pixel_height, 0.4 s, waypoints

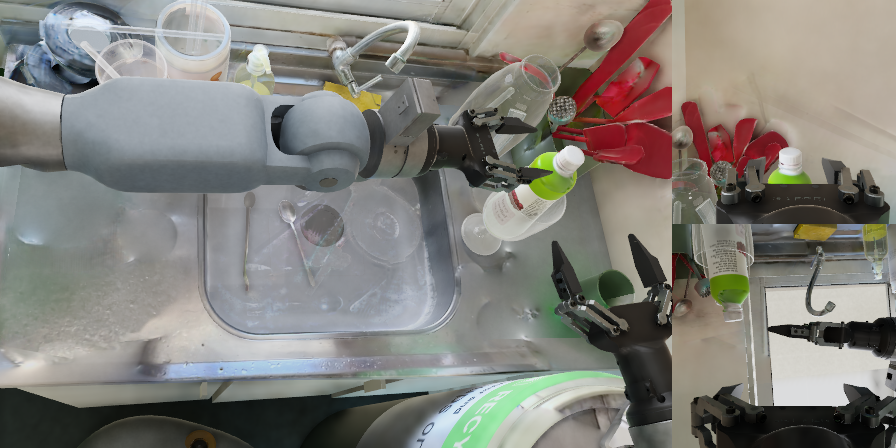R 416 505 203, -19 10 98, -98 -7 -18, 103. L 411 574 339, 97 15 16, 18 -8 -98, 60. Camera 988, 23 91 34, 97 -25 0

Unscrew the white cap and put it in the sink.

R593237483500500499500 L560155395501502498499
